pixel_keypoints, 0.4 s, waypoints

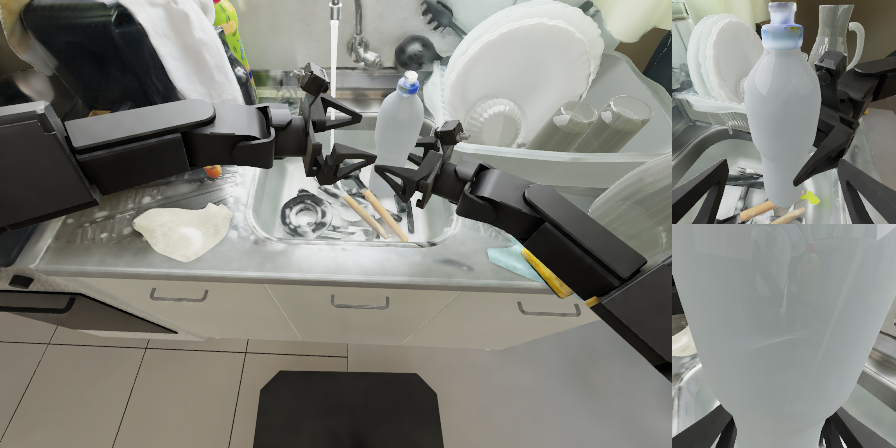R 92 -114 517, -83 -42 37, 55 -73 40, 58. L 39 -132 459, 96 -7 29, 20 85 -48, 85. Base. Camera 649, -1 -50 -86

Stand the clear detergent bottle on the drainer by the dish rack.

R677475465606425511619409473 L423373478513417476497340485
